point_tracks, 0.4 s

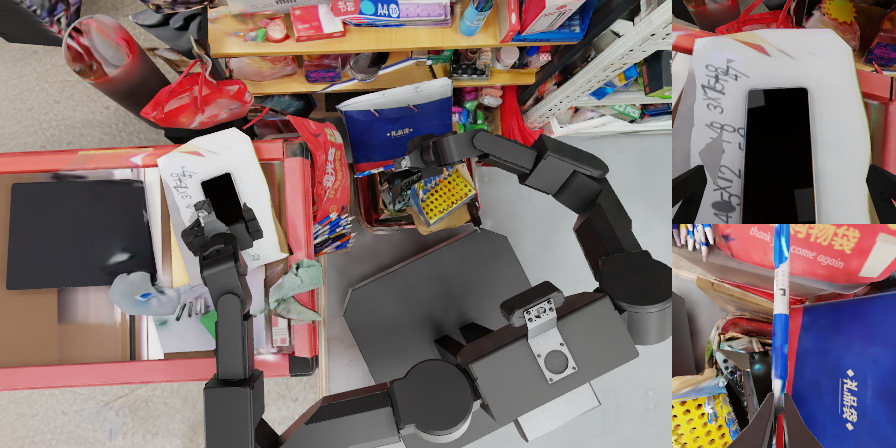R 178 -156 1275, -48 7 87, -26 -96 -7, 6. L -234 -17 1033, -19 -61 77, 95 -31 -1, 99. Camera 1654, 0 -8 -100
0: (437.4, 153.3, 1.170)
1: (407.5, 167.3, 1.276)
2: (404.9, 157.6, 1.274)
10: (223.5, 253.7, 0.941)
11: (249.9, 206.6, 1.033)
12: (195.1, 224.7, 1.034)

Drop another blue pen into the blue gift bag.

0: (471.5, 118.1, 1.152)
1: (436.6, 125.9, 1.257)
2: (435.5, 117.6, 1.252)
10: (223.5, 253.8, 0.941)
11: (250.1, 206.7, 1.033)
12: (194.9, 224.7, 1.034)
